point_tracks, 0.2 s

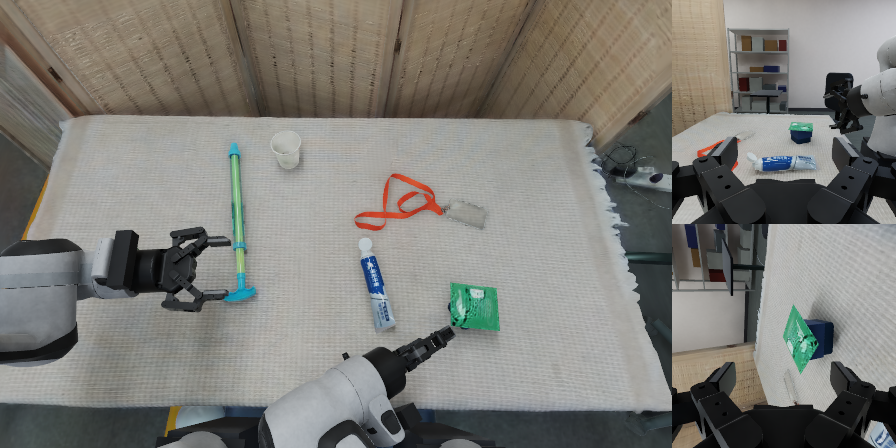R 172 205 669, 79 -24 56, -37 53 76, 85. L -193 75 664, 100 -5 4, 6 92 -40, 85. Camera 846, 0 -40 -92
0: (384.4, 371.7, 0.602)
1: (451.8, 331.0, 0.629)
2: (417.7, 349.1, 0.708)
10: (155.5, 270.6, 0.660)
11: (223.6, 296.8, 0.644)
12: (227.0, 239.0, 0.685)

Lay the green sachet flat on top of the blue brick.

0: (384.8, 370.7, 0.601)
1: (452.7, 330.1, 0.627)
2: (418.3, 347.1, 0.707)
10: (155.5, 270.8, 0.660)
11: (223.6, 297.0, 0.643)
12: (227.0, 239.1, 0.685)
